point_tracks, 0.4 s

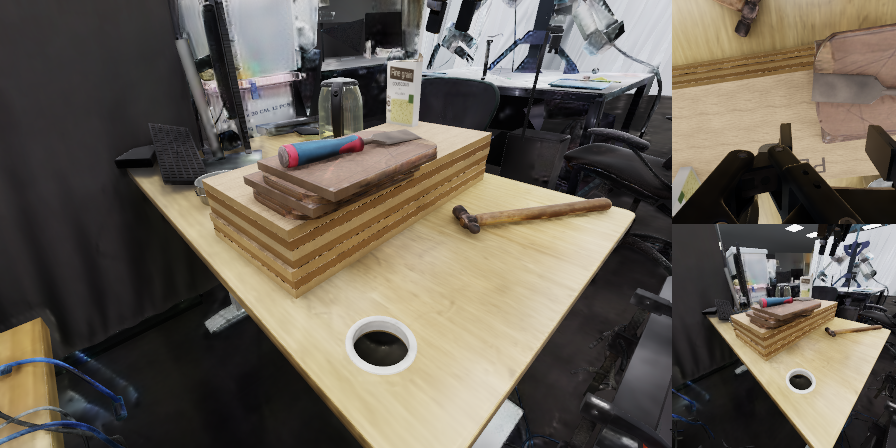R 161 -284 463, -9 74 67, -83 31 -46, 58. Camera 357, -4 -86 -50
0: (482.3, -91.4, 0.383)
1: (466.8, 24.4, 0.481)
2: (429.8, 26.1, 0.445)

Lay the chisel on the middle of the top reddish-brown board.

0: (489.0, -95.3, 0.387)
1: (464.7, 20.3, 0.488)
2: (435.4, 20.5, 0.444)
